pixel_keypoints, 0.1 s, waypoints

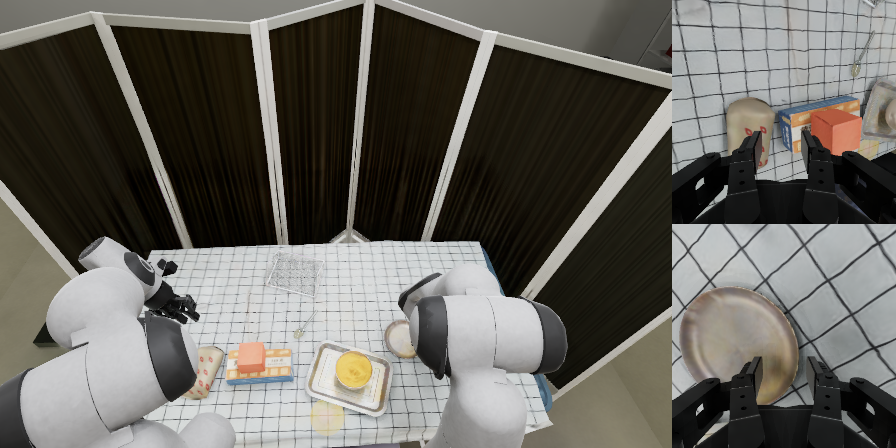R 276 397 1151, -23 59 78, 78 59 -22, 40. L -421 266 1012, 39 65 65, 92 -26 -29, 36. Camera 1133, 3 -69 -72

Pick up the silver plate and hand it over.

R600665514577674514592693514 L323607500362635499345642502
